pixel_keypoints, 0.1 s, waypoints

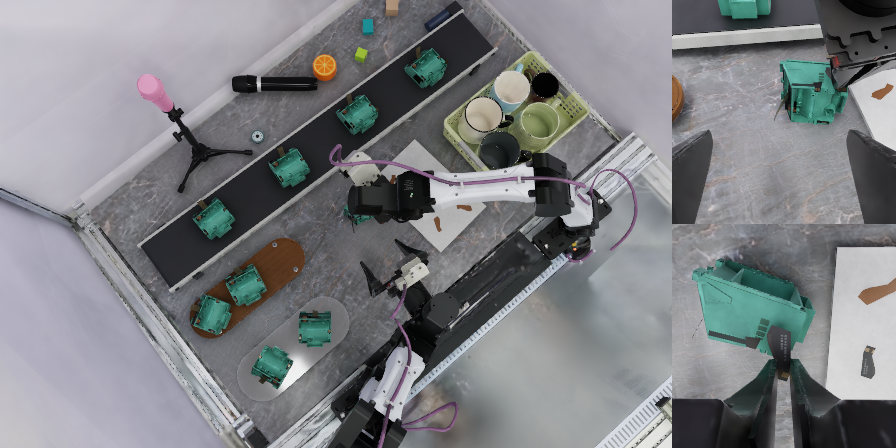R 90 -43 1336, -30 -16 94, 71 -69 11, 8. L 96 65 1260, -54 -80 27, 84 -53 13, 82. Camera 1402, 0 -19 -98

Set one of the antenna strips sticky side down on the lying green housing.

R559484503535477503542467503 L577615500566525500524566500
